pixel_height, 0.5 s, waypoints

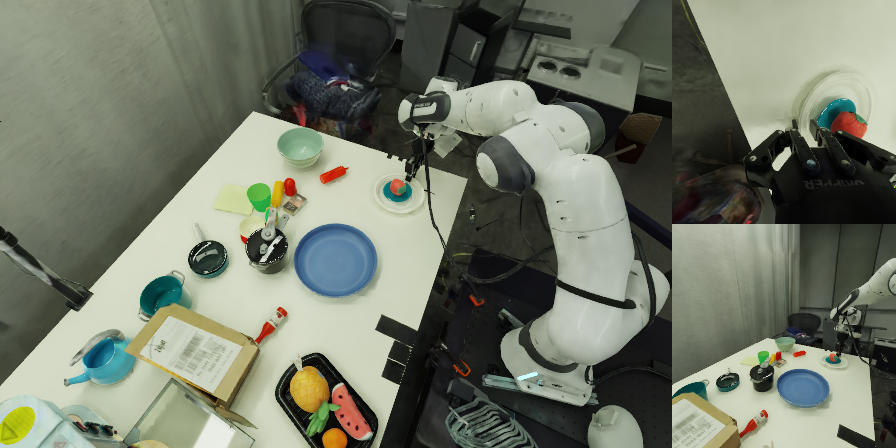R 266 931 839, -14 96 -23, -59 -27 -76, 28. Camera 955, 0 83 56, 100 0 0

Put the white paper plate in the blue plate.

R410176022503498502472
